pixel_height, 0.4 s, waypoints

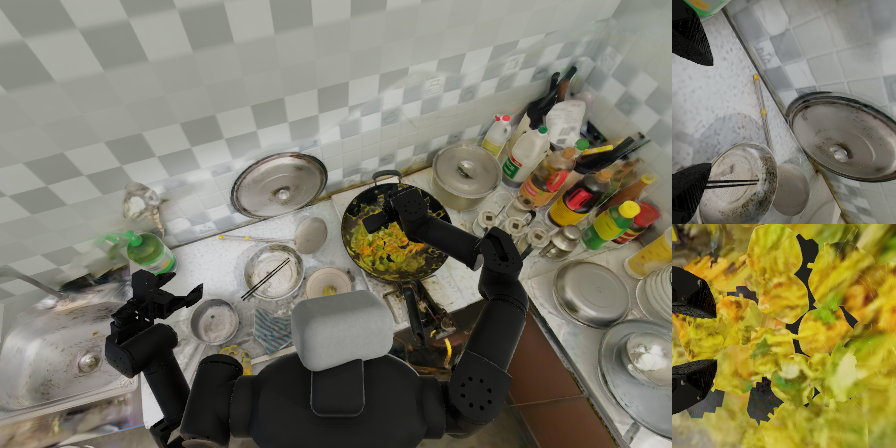R 247 1122 616, 23 96 14, -38 -5 92, 39. L -445 1057 417, 30 58 76, 93 -1 -36, 92. Camera 1290, 0 87 50, 100 0 0

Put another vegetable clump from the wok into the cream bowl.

R407231170500500500501
